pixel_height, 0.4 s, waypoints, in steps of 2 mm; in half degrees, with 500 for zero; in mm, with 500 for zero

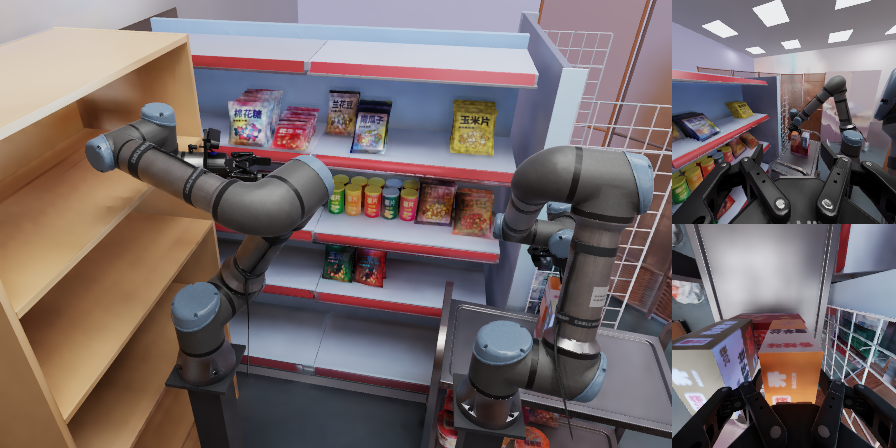R 717 1019 1195, 27 96 -8, 26 0 96, 81. L -165 579 1164, 98 11 16, 16 0 -99, 88. Camera 1272, 0 54 84, 100 0 0

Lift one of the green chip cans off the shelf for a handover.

R568266174500500500506 L272169346500500500499
